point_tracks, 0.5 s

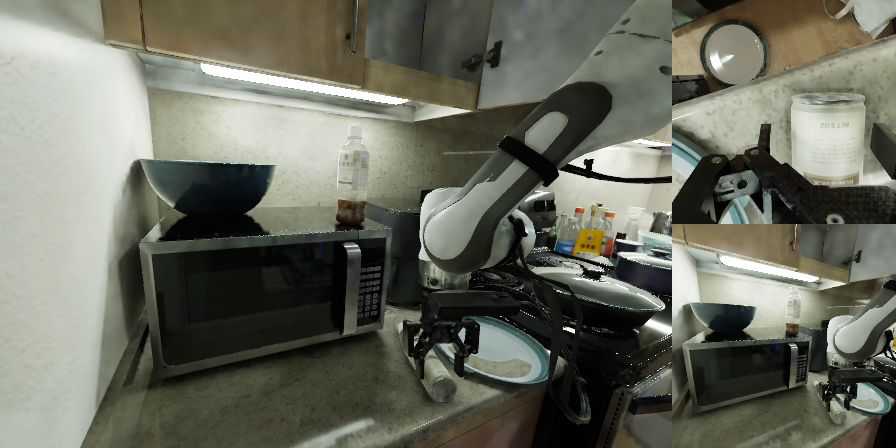R 195 283 511, -2 100 3, -99 -2 -13, 73. Camera 413, 5 -98 -21
0: (441.7, 310.9, 0.507)
1: (462.3, 372.4, 0.517)
2: (415.8, 374.9, 0.505)

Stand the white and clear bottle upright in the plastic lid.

0: (428.4, 305.9, 0.549)
1: (448.3, 363.0, 0.558)
2: (405.9, 366.4, 0.542)
